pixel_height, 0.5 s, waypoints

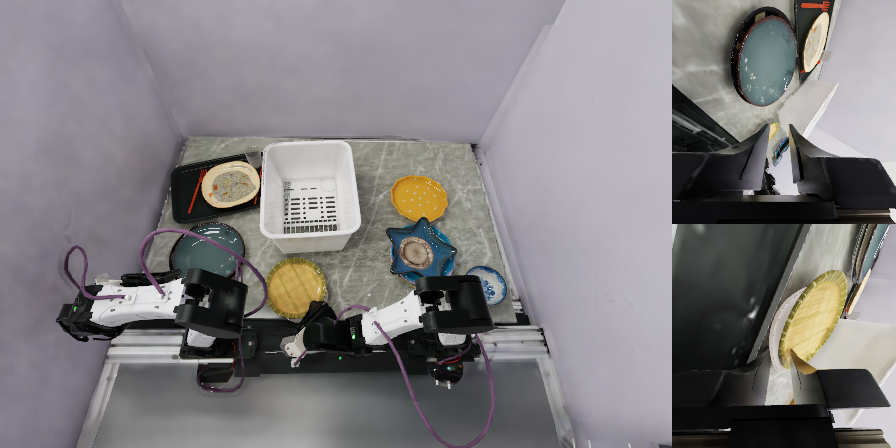R -36 936 264, -57 68 46, -44 -73 53, 30. L -385 795 302, 7 62 78, 4 -79 62, 32. Camera 959, 2 86 51, 100 -3 0

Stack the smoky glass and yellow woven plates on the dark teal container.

R313312021497497498470 L174278164500500500499
